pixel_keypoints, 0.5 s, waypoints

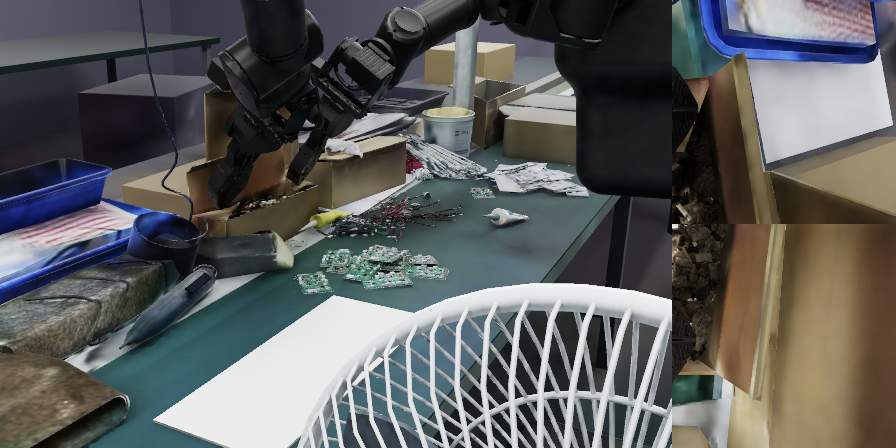R -71 -86 1437, -46 70 55, 44 -36 82, 0. L -185 -41 1276, -47 69 55, 63 -17 75, 0. Camera 460, 0 -95 -32

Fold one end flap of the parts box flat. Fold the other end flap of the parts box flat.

R498325483465406483470402484 L418355499392441498383444498
